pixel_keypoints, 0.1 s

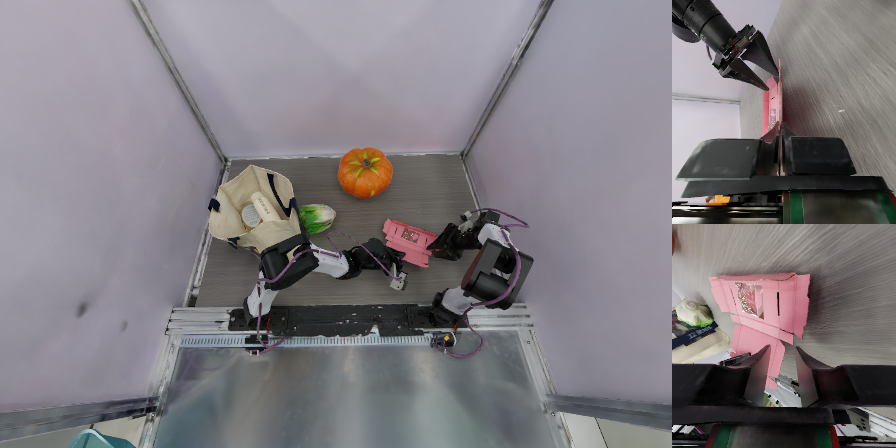R 364 96 973, -42 10 90, 72 64 26, 39. L 241 115 950, 94 7 35, -22 88 43, 2. Camera 951, -3 -50 -87

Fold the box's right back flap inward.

R619539524588531521600548523 L537546500566549497567546502
